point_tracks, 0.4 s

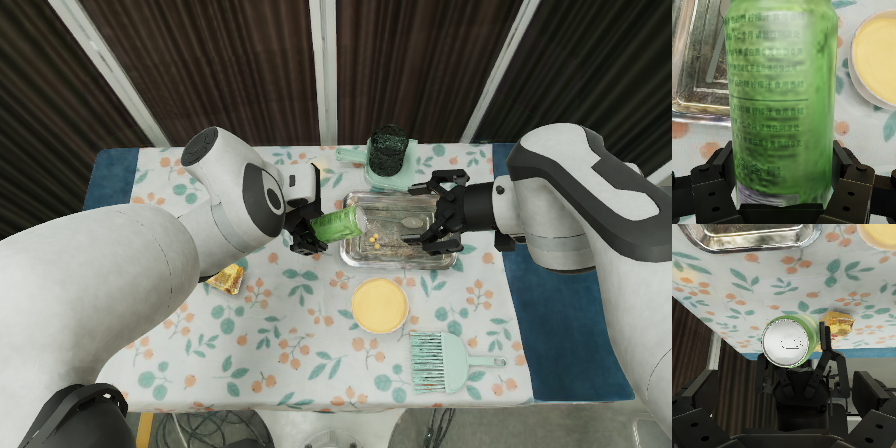R 127 -16 740, -79 8 61, -19 91 -36, 85. L -31 15 844, 48 37 80, 4 90 -44, 54. Camera 911, -1 -39 -92
0: (478.0, 207.6, 0.667)
1: (413.2, 188.0, 0.759)
2: (405.5, 242.6, 0.721)
10: (285.6, 207.2, 0.748)
11: (320.7, 249.0, 0.827)
12: (319.9, 215.1, 0.860)

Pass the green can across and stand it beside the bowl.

0: (458.4, 212.9, 0.670)
1: (396.9, 192.8, 0.764)
2: (386.9, 246.6, 0.723)
10: (298.2, 194.8, 0.736)
11: (336.4, 233.1, 0.812)
12: (340.3, 216.9, 0.825)
